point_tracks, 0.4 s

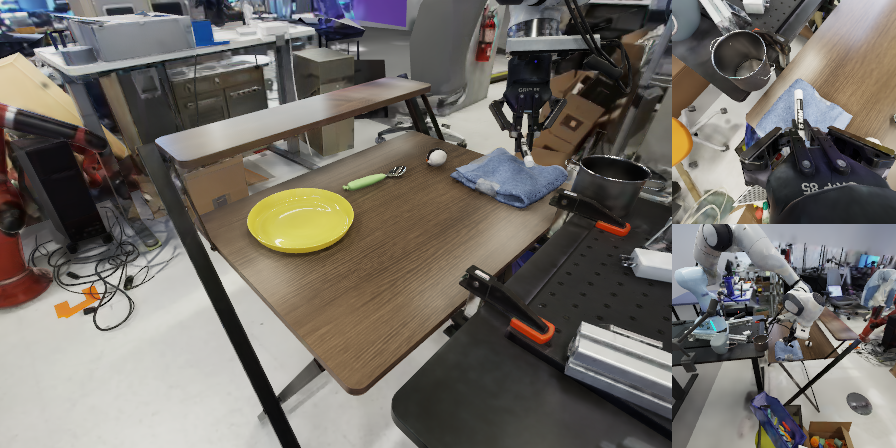R 367 -154 708, -2 99 12, -98 -5 20, 15. Camera 376, -3 -81 -58
0: (528.7, 81.7, 0.694)
1: (533.3, 145.4, 0.704)
2: (513.7, 145.3, 0.711)

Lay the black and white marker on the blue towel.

0: (518.6, 97.5, 0.719)
1: (517.5, 158.5, 0.725)
2: (506.9, 158.0, 0.728)
